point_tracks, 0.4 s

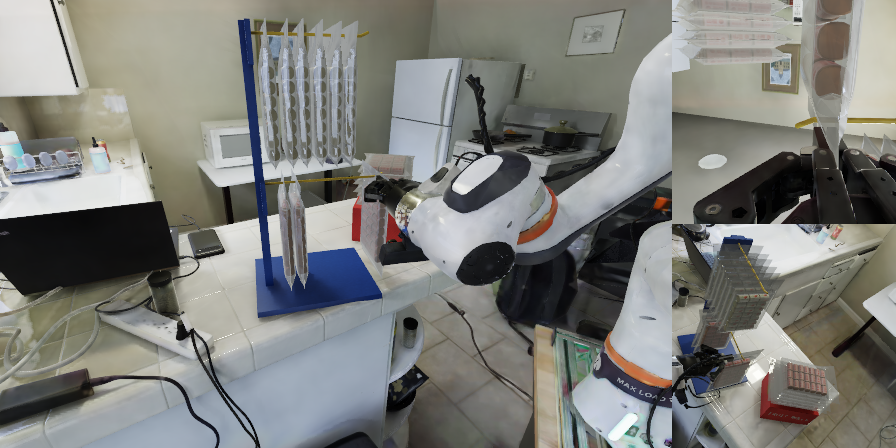R 97 -91 686, -25 -41 88, -97 10 -23, 5. Camera 466, 0 -91 -42
0: (406.7, 200.8, 0.581)
1: (387.2, 180.7, 0.689)
2: (376.2, 181.6, 0.683)

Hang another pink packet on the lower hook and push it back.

0: (400.7, 203.3, 0.583)
1: (381.6, 183.0, 0.691)
2: (372.7, 183.7, 0.687)
